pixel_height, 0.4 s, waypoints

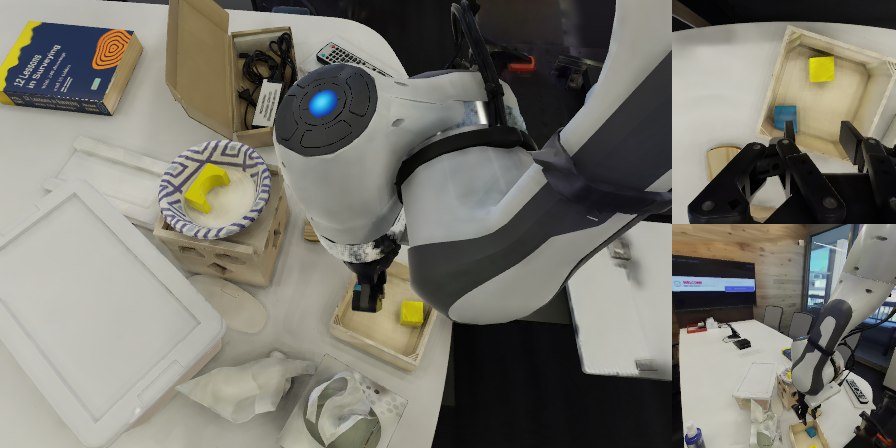R 51 555 201, 19 98 3, -14 6 -99, 45. Camera 679, -1 90 45, 100 1 0

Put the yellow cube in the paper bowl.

R407304078499492496501
